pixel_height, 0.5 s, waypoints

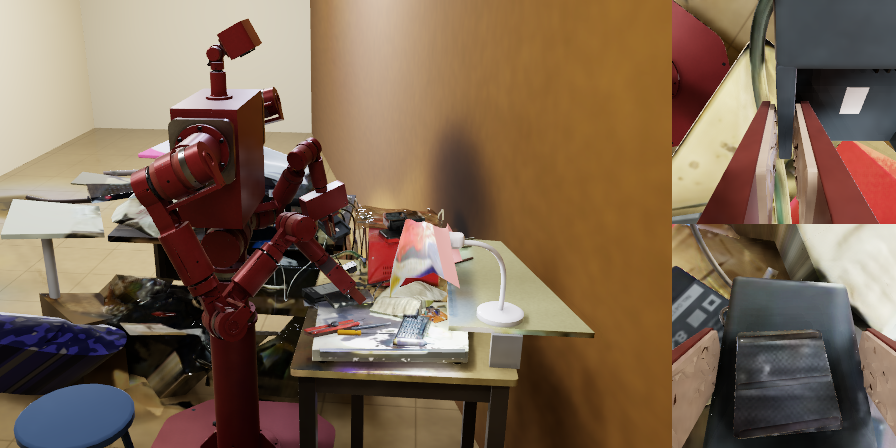R 49 813 1697, 59 77 23, 37 0 -93, 61. L -16 780 2074, 19 97 14, 82 -24 52, 6. Camera 890, 0 34 94, 100 0 0

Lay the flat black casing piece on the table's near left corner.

R335262083500433500459 L331231110500500500494
